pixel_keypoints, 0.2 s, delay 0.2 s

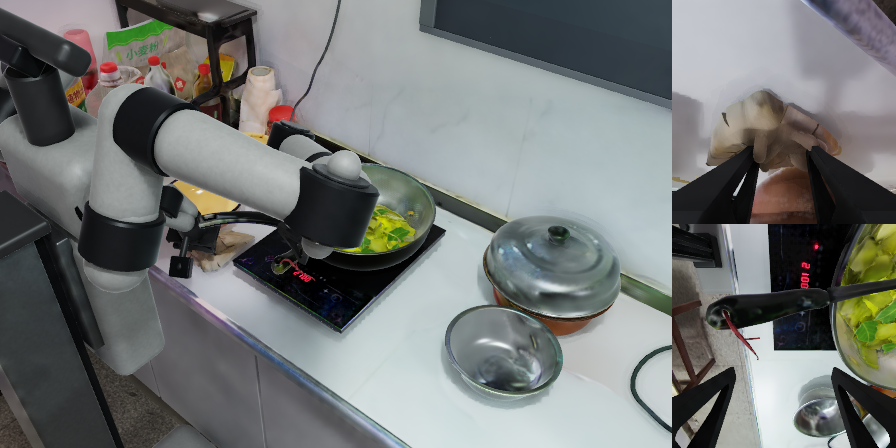R -29 37 1097, -1 77 64, 64 -49 60, 89. L -291 55 1365, 6 48 87, -98 -12 13, 41. Camera 949, 1 -77 -64

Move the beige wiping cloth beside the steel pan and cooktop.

R484448501 L354500502363539500373540504
